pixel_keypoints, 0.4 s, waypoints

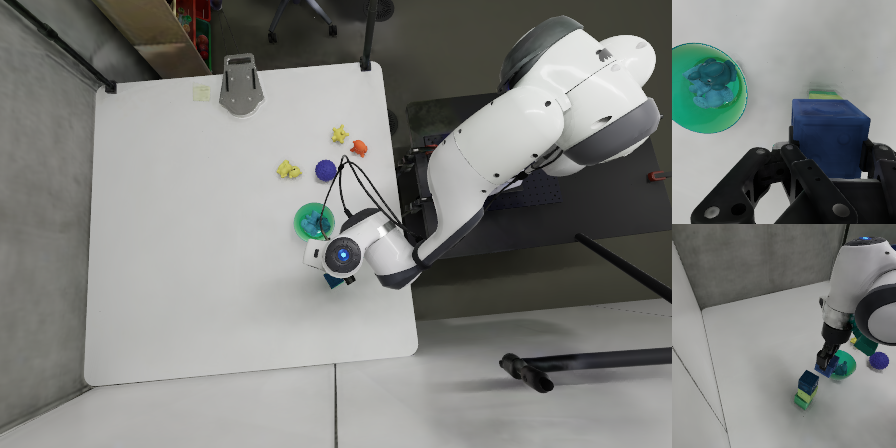R 6 116 885, -2 16 99, 52 85 -13, 48. Camera 1131, 0 -15 -99

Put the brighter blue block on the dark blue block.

R498580509496572505501584511
